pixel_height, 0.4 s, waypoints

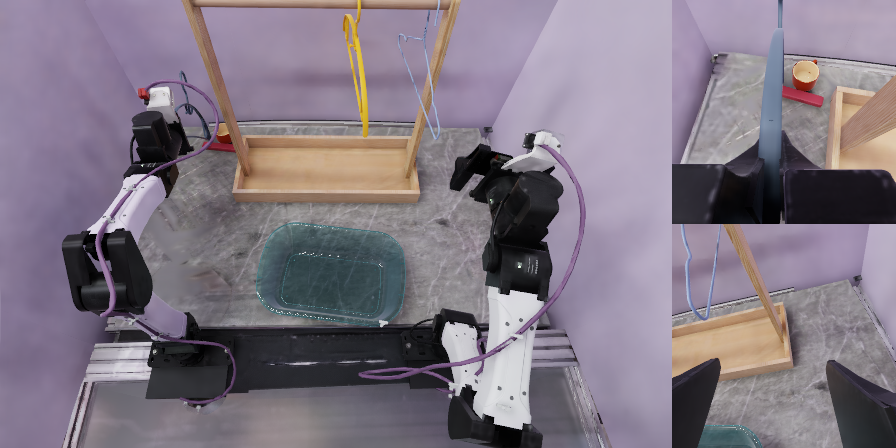R 286 547 456, 8 11 99, 97 22 -10, 87. L -396 688 677, -15 28 95, 99 -1 16, 6. Camera 940, 0 86 51, 100 -1 0

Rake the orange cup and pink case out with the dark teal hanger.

R483166394 L181148237498500500494
